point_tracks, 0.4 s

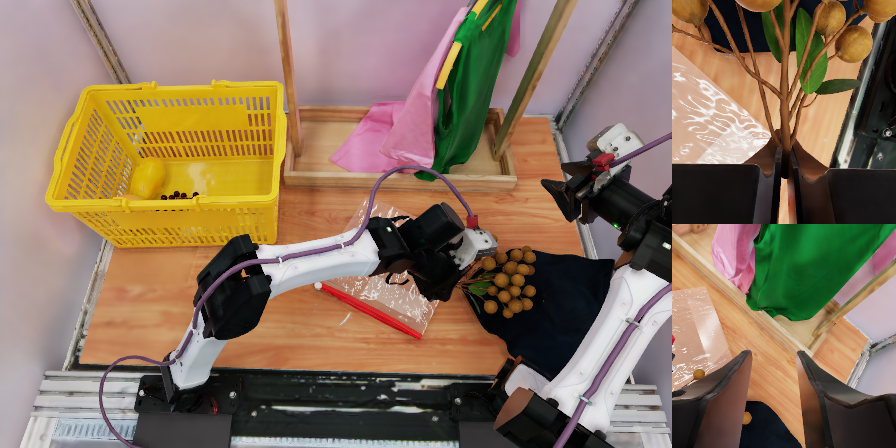R 342 -76 722, -50 -61 61, 76 -65 -1, 35. L 215 135 902, 69 39 61, 24 67 -70, 4. Camera 971, -1 -51 -86
0: (625.9, 222.1, 0.649)
1: (543.7, 186.5, 0.722)
2: (570.9, 163.6, 0.722)
10: (410.1, 273.6, 0.829)
11: (449.7, 299.0, 0.893)
12: (444.6, 289.2, 0.910)

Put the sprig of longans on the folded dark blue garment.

0: (625.9, 222.1, 0.649)
1: (543.4, 186.7, 0.722)
2: (571.2, 163.4, 0.722)
10: (438.1, 288.2, 0.856)
11: (475.5, 312.9, 0.917)
12: (471.7, 304.7, 0.931)
